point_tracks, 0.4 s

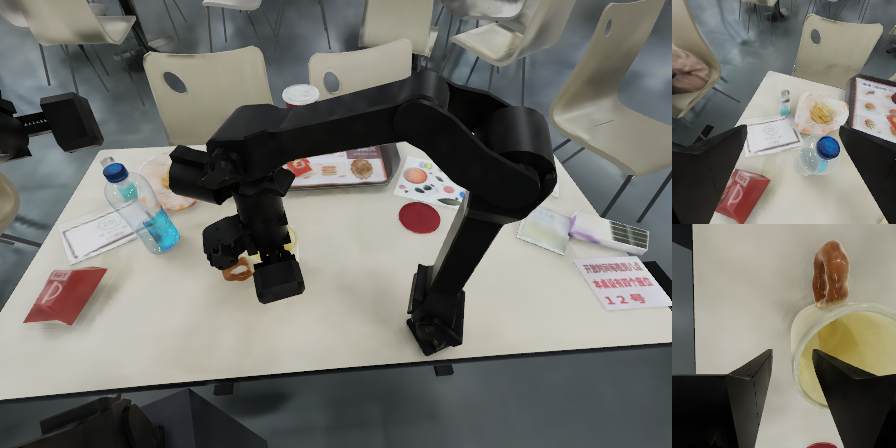R -96 67 531, -1 63 78, -30 -74 60, 36. L -400 -107 439, -29 -14 95, 92 -31 24, 86. Camera 547, 0 -63 -78
0: (264.6, 217.9, 0.438)
1: (280.2, 280.0, 0.514)
2: (273.6, 251.6, 0.548)
10: (-29.6, 133.8, 0.326)
11: (82.3, 134.6, 0.452)
12: (-7.5, 154.4, 0.427)

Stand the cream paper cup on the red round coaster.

0: (264.8, 221.1, 0.443)
1: (278.0, 272.5, 0.531)
2: (275.7, 262.5, 0.543)
10: (-29.6, 133.7, 0.326)
11: (82.2, 134.5, 0.452)
12: (-7.6, 154.4, 0.427)
